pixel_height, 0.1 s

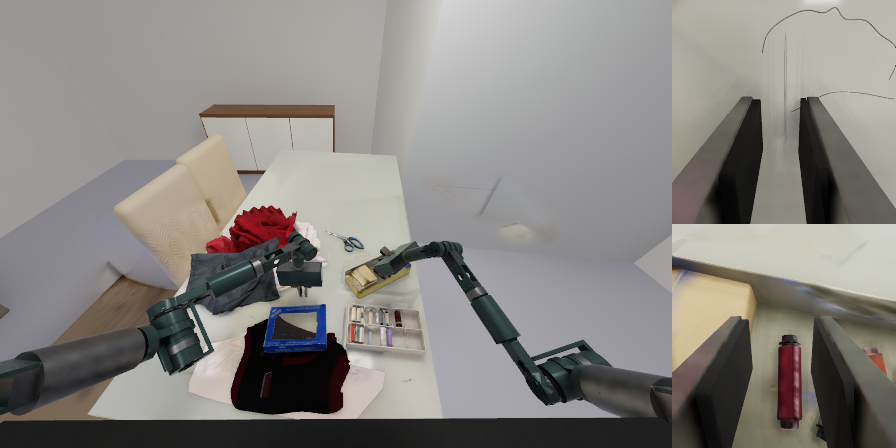R 174 703 577, -40 79 47, 75 -1 66, 24. L -120 767 487, 0 100 -1, 100 0 -3, 14. Base. Camera 780, 0 66 76, 100 0 0

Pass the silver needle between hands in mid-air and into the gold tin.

R380263076500500500499 L303293010500500501501
